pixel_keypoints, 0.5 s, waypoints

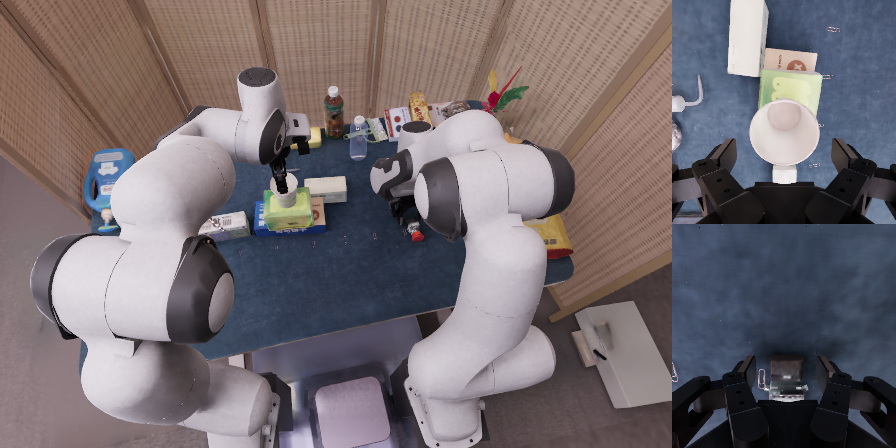R 226 -21 1213, 9 66 75, 96 -25 9, 54. L -142 -123 1031, 1 46 89, 20 87 -46, 85. Camera 1101, -2 -46 -89

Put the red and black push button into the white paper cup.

R576447501560494500586484501 L439385497448456496443404499
